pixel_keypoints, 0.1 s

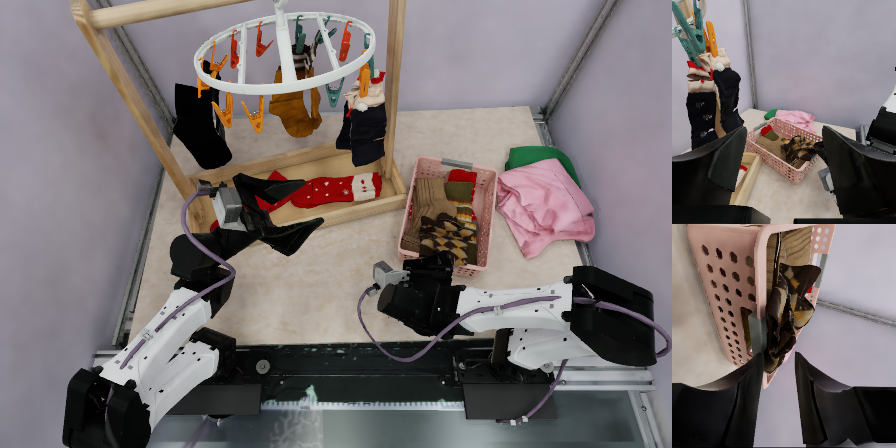R 232 81 911, 14 -58 80, 0 -81 -59, 34. L -53 -38 710, 82 -53 -20, 39 79 -47, 83. Camera 955, -4 -48 -88

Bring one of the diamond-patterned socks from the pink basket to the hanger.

R608608492602565496605534492 L416521500481504499458433502
